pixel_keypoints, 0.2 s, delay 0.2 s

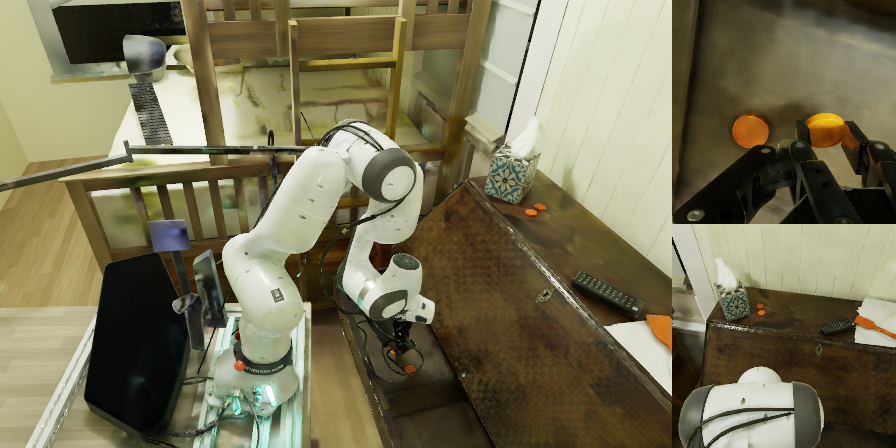R 175 363 1310, 1 79 61, -47 -54 70, 30. Camera 1015, 0 -80 -60

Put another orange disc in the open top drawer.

R568650515568693523565686507
